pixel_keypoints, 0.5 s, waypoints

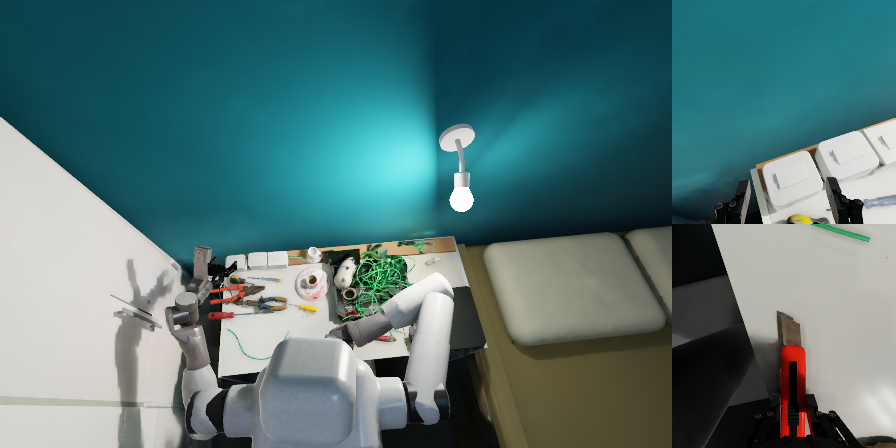R -42 470 1164, -18 46 87, 18 -85 49, 23. L -408 139 1209, 17 -43 89, 98 19 -10, 70. Camera 1265, 0 -47 -88

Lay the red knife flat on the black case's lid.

R493688485488702489488693480
